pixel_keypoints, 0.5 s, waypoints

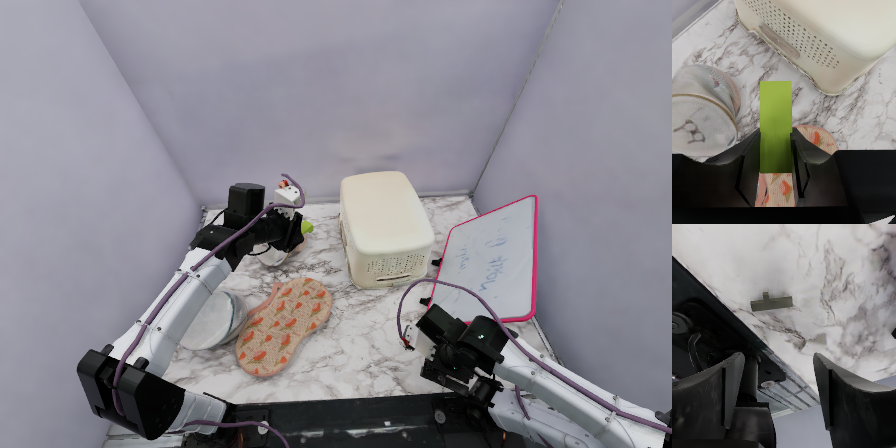R 296 359 674, 5 56 83, 41 -77 50, 68. L -101 28 714, 55 -12 83, 77 46 -44, 26. Camera 822, -3 -65 -76

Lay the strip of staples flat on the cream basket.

R633700503609737505612686504 L426528500464518508458514492
